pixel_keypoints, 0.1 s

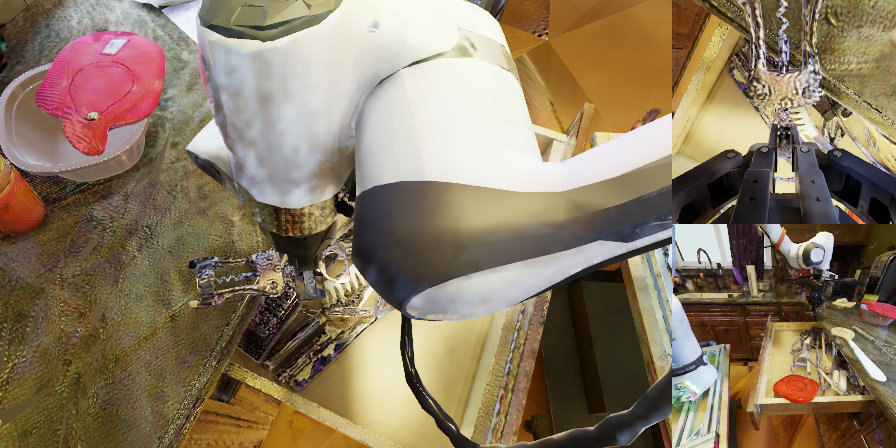R -34 49 496, -2 45 89, -17 -88 44, 12. Camera 514, 0 -45 -89

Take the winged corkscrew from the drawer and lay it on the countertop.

R427454498444545505442521494
